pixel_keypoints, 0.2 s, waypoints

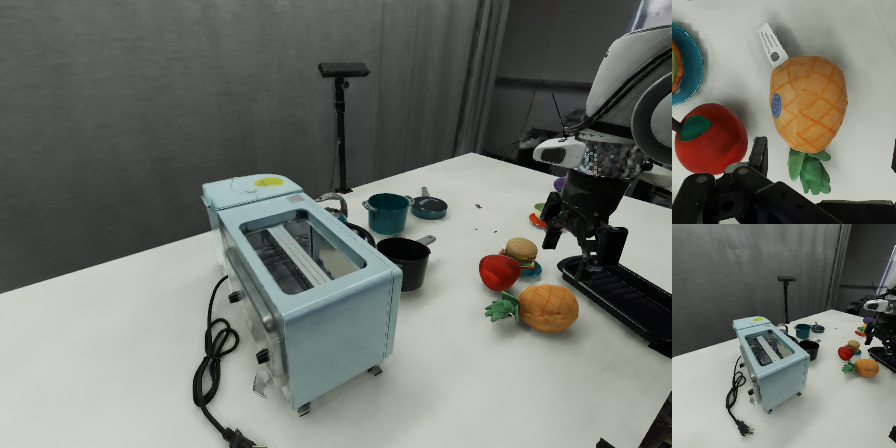R 390 68 563, 2 87 49, 3 49 -87, 84. Camera 484, -1 -87 -50

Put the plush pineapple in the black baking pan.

R749469511706537510745592512
